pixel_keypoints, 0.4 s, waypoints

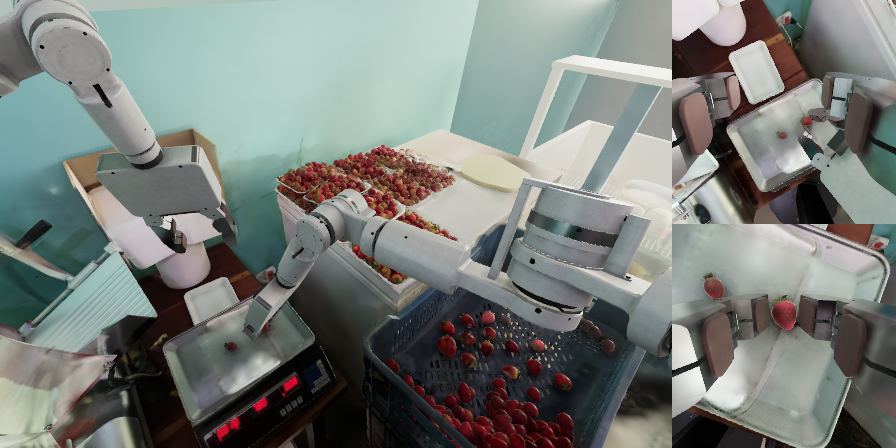R -202 267 853, -36 56 75, 55 -52 66, 39. L -294 40 728, -4 50 87, 99 -9 10, 102. Base. Camera 874, -1 -78 -62

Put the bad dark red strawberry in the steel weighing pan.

R435621495416660491436632500 L353485500398522499346530500 B500500500
